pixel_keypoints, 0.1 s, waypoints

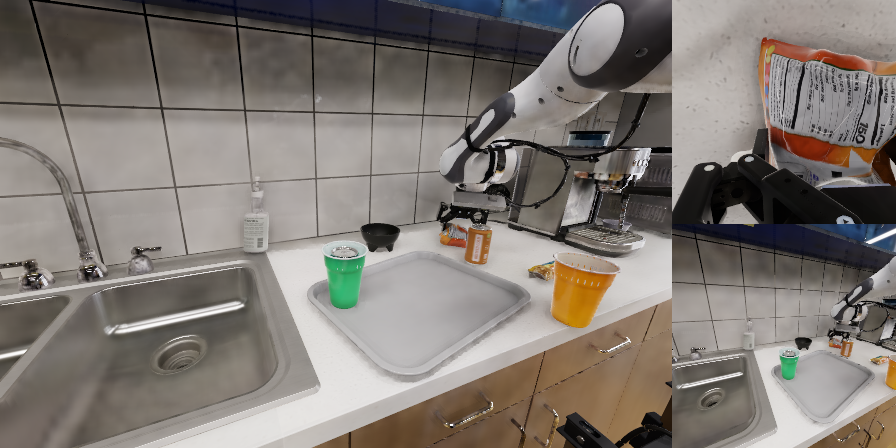R 396 32 918, -1 85 52, -98 -11 16, 83. Camera 332, 0 -95 -30

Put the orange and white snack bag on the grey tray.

R629467507634517508604512508
